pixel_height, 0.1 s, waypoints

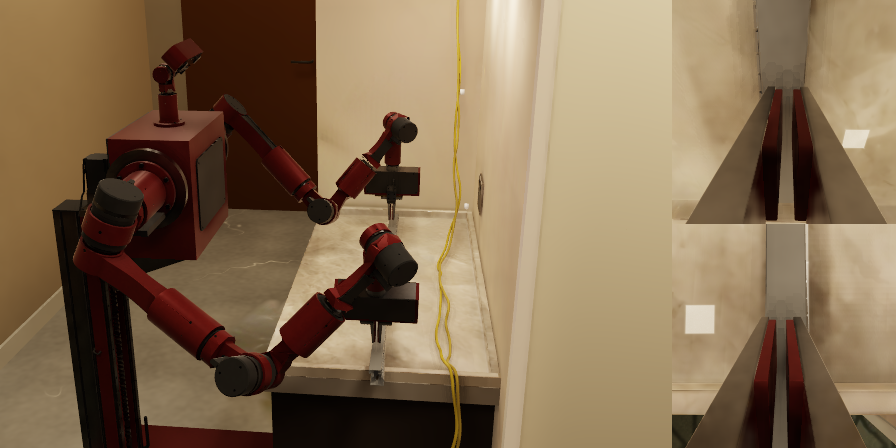R 82 750 1407, 4 89 45, 99 1 -11, 4. L 164 769 2189, 2 99 12, -99 0 11, 4. Camera 829, 0 34 94, 100 0 0

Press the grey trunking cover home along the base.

R377333076499499499496 L391213056499499501496
